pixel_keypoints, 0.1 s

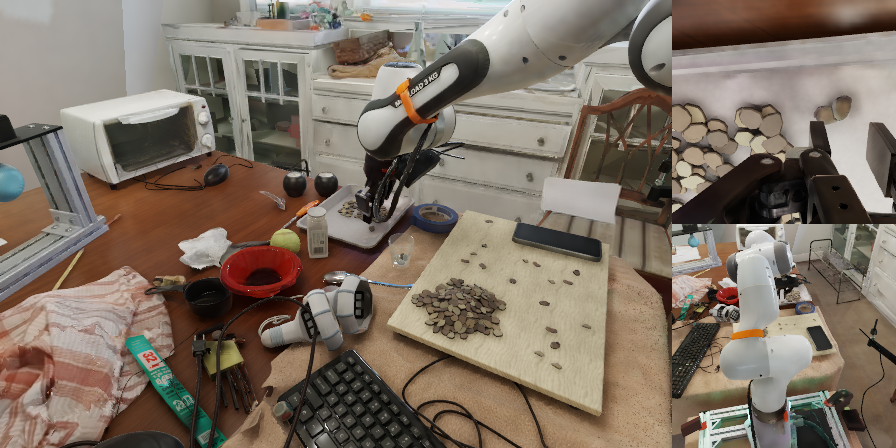R 83 -20 932, -10 79 61, -61 43 -66, 27. Camera 501, 0 -86 -51

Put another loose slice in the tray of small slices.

R561394468557459472546472465
